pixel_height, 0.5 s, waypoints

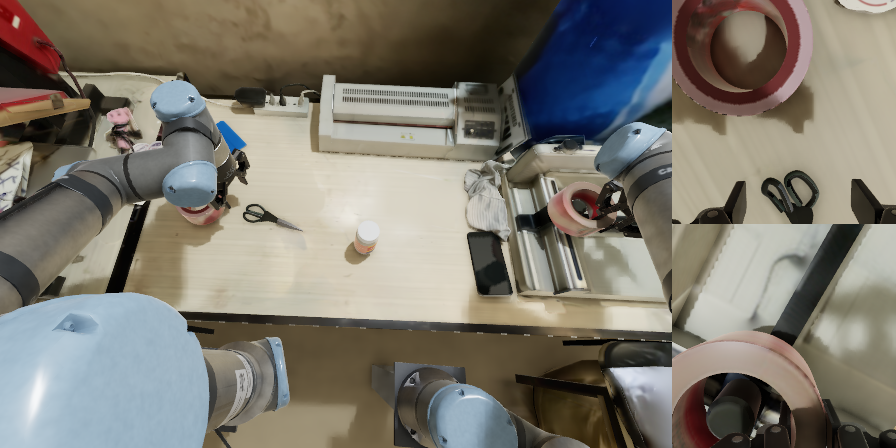R 585 604 252, 0 100 1, 46 1 -89, 25. L -250 676 360, 0 100 0, 46 0 89, 74. Camera 766, 1 92 38, 100 -1 0

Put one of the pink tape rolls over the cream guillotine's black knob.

R600224158500500500475 L235194089500500500501
